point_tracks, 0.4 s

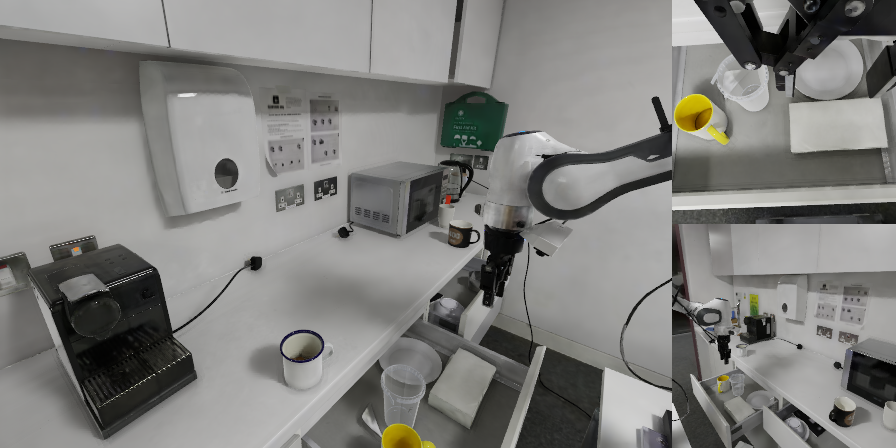R 339 160 678, -1 96 29, 69 -21 70, 59. Camera 547, 0 -94 -35
0: (501.9, 245.9, 0.643)
1: (486.5, 305.1, 0.650)
2: (499.1, 291.4, 0.705)

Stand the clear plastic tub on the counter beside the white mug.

0: (469.3, 261.4, 0.664)
1: (454.7, 317.9, 0.673)
2: (468.0, 304.7, 0.725)
